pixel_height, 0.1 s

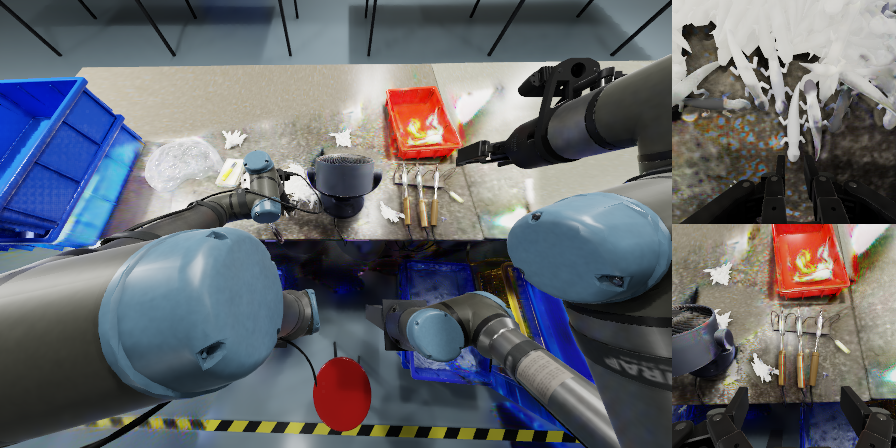R 315 343 286, 2 89 46, 100 -1 -2, 87. L -221 721 344, 0 100 0, 100 0 -2, 21. Camera 758, -1 93 37, 100 1 0

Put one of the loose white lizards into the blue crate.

L287214023500500500501
